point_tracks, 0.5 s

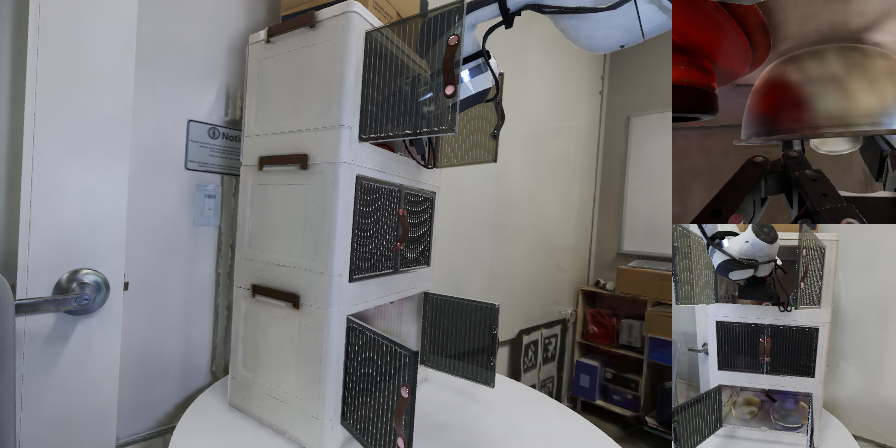R 10 -204 850, -90 36 26, -31 -7 -95, 45. Camera 440, 6 -100 -2
0: (389.4, 112.1, 0.818)
1: (344.5, 139.1, 0.881)
2: (336.1, 130.6, 0.819)

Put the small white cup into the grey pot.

0: (388.6, 111.9, 0.818)
1: (343.9, 139.4, 0.880)
2: (335.4, 130.6, 0.818)
